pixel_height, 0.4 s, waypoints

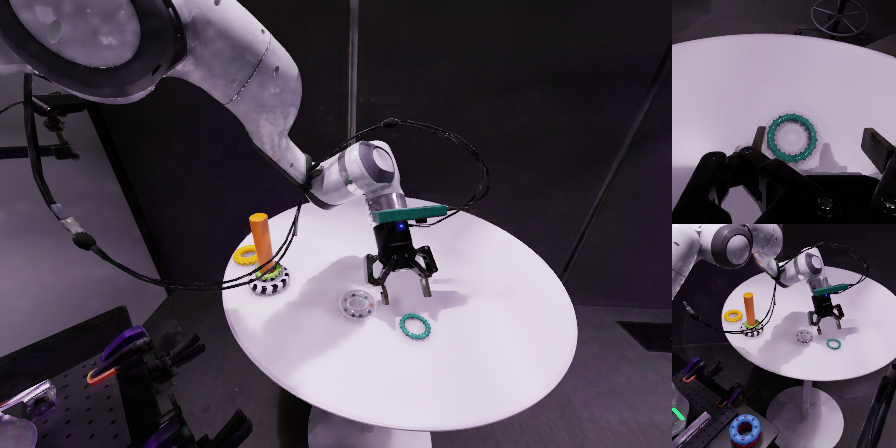R 140 389 379, 16 72 -67, -98 1 -22, 84. Camera 454, -1 48 88, 100 1 0

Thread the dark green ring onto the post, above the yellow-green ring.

R414310045497498501500
